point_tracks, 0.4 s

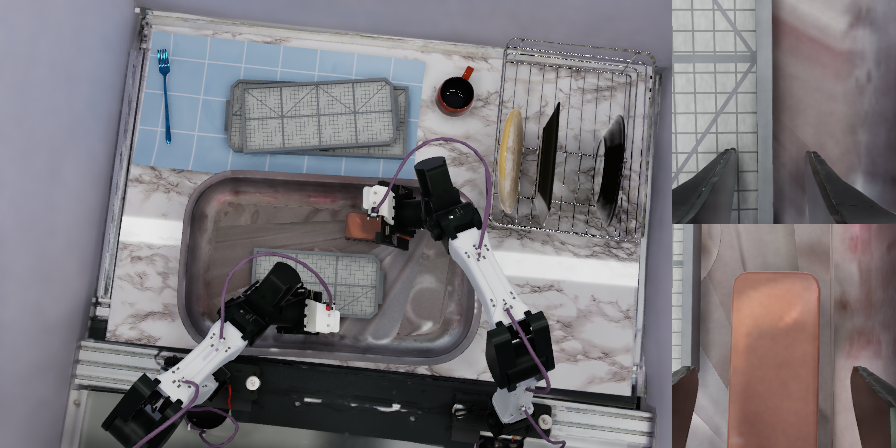R 80 -6 1413, -81 5 59, 6 -98 17, 69. L -51 187 1461, 69 15 71, -5 99 -16, 32. Camera 1505, 0 -14 -99
0: (429.0, 217.4, 1.343)
1: (375.0, 242.8, 1.406)
2: (377.1, 199.2, 1.421)
10: (267.5, 310.6, 1.376)
11: (310.8, 327.1, 1.457)
12: (312.3, 301.6, 1.465)

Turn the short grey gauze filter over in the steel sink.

0: (429.0, 217.3, 1.343)
1: (375.0, 242.9, 1.406)
2: (377.2, 198.9, 1.421)
10: (267.8, 310.3, 1.383)
11: (311.4, 327.1, 1.463)
12: (313.1, 301.0, 1.471)
